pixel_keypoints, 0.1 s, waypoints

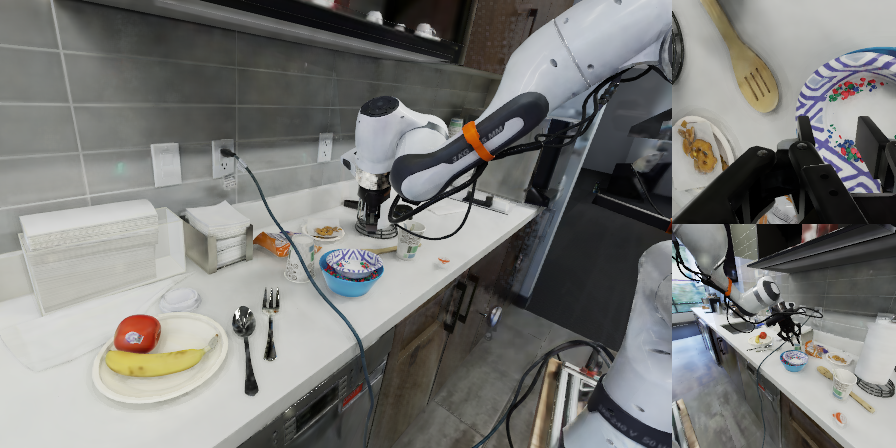R 94 3 889, 5 63 78, -13 78 -62, 33. Camera 535, 11 -91 -40

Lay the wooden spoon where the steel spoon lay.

R552429556546470547547494538
